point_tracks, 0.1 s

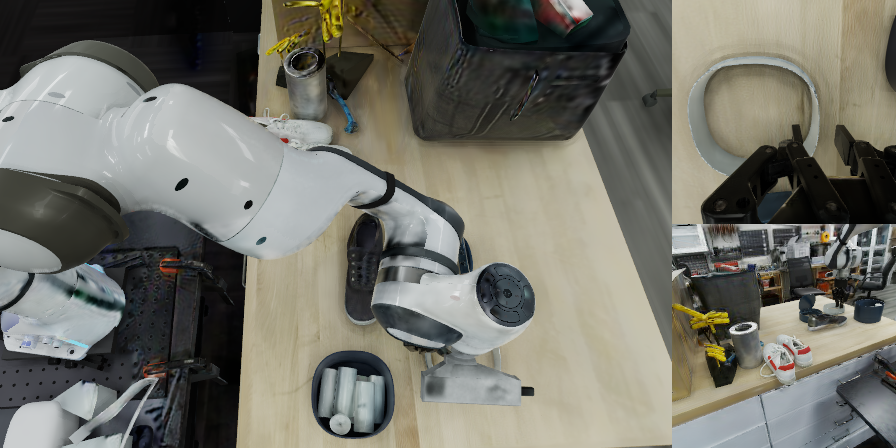R 175 223 771, -2 44 90, -100 -4 0, 37. Camera 845, -1 -46 -89
0: (451.1, 334.4, 0.664)
1: (449.6, 349.3, 0.771)
2: (417.9, 348.0, 0.771)

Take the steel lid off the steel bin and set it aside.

0: (442.9, 293.3, 0.634)
1: (441.0, 315.3, 0.742)
2: (408.6, 313.6, 0.741)
